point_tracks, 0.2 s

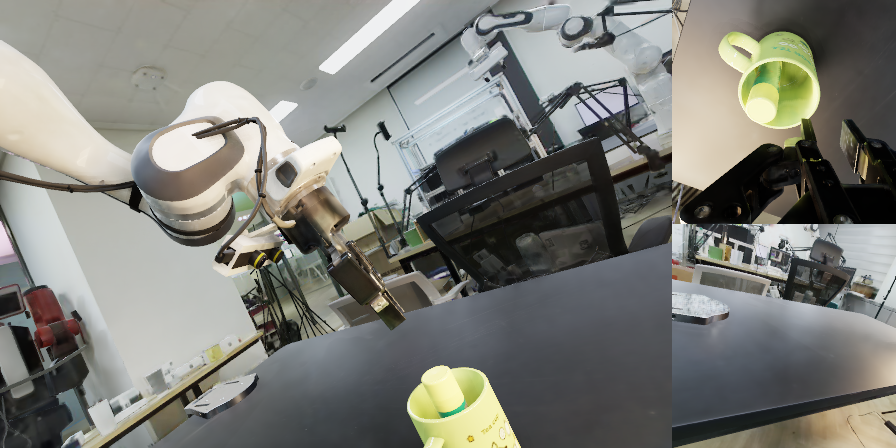R 65 103 378, 64 76 -12, 16 2 99, 26. Camera 281, -44 -90 5
0: (326.2, 233.3, 0.392)
1: (392.0, 318.1, 0.355)
2: (391.7, 308.1, 0.401)

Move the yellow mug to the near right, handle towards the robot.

0: (327.9, 233.7, 0.393)
1: (394.0, 318.1, 0.355)
2: (393.6, 308.5, 0.400)
